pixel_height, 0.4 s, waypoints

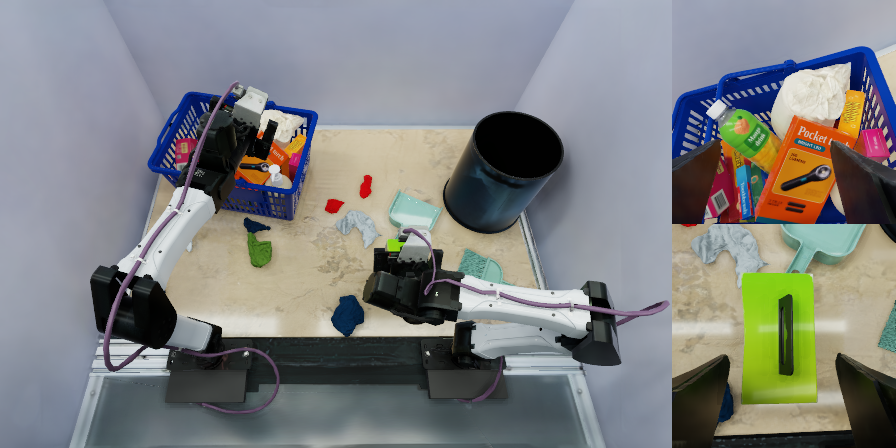R 155 800 328, 3 55 84, 100 -3 -1, 89. L -203 652 619, 14 22 97, 92 33 -21, 89. Camera 978, 1 88 48, 100 -1 0

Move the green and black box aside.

R397266143497500504500 L246126326
